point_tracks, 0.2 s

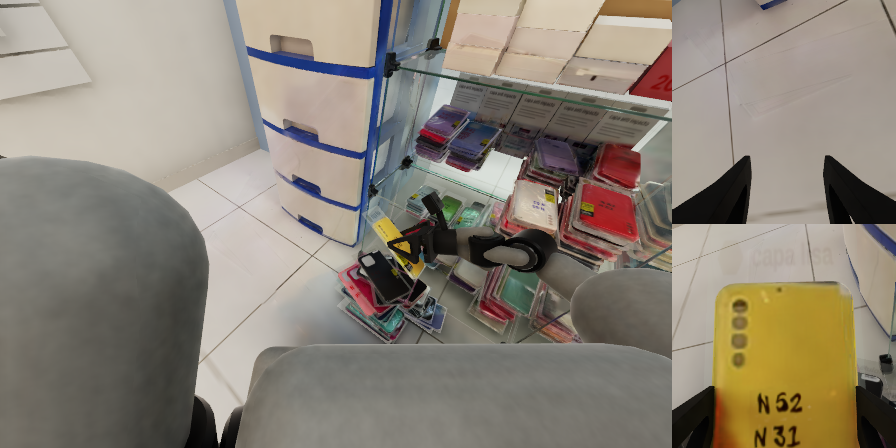R 153 39 582, -78 0 62, 60 -29 75, 71. L -459 55 495, 31 -7 95, 59 80 -13, 39. Base. Camera 727, 0 -69 -72
0: (451.3, 242.0, 0.507)
1: (390.4, 246.4, 0.548)
2: (405.2, 233.8, 0.616)
10: (27.5, 263.6, 0.381)
11: (122.9, 261.8, 0.491)
12: (109.8, 238.8, 0.499)
base: (0.000, 0.000, 0.000)

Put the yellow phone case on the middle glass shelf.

0: (448.6, 225.5, 0.491)
1: (387.3, 231.3, 0.542)
2: (403.9, 222.6, 0.603)
10: (27.5, 263.5, 0.381)
11: (123.0, 262.0, 0.491)
12: (109.7, 238.6, 0.499)
